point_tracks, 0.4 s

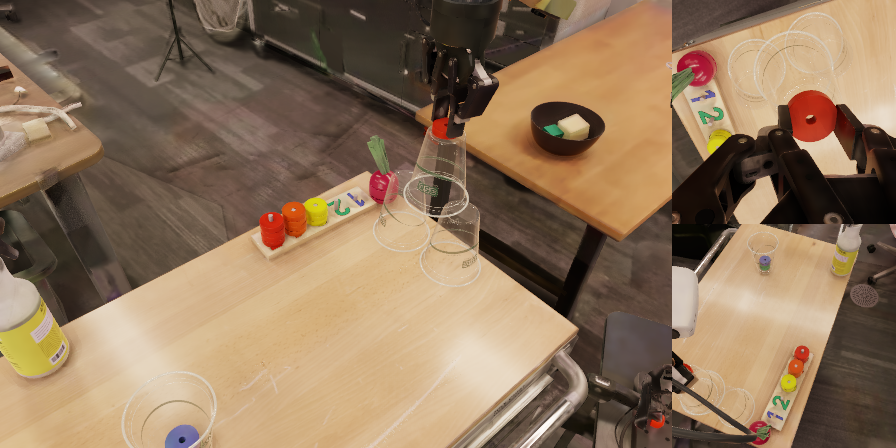R 144 -133 692, 0 72 69, 36 65 -67, 36. Camera 620, 0 -72 -69
0: (462.6, 31.0, 0.609)
1: (436.8, 110.3, 0.711)
2: (458.6, 132.8, 0.673)

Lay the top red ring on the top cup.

0: (462.9, 29.5, 0.608)
1: (438.3, 110.6, 0.707)
2: (457.3, 130.0, 0.675)
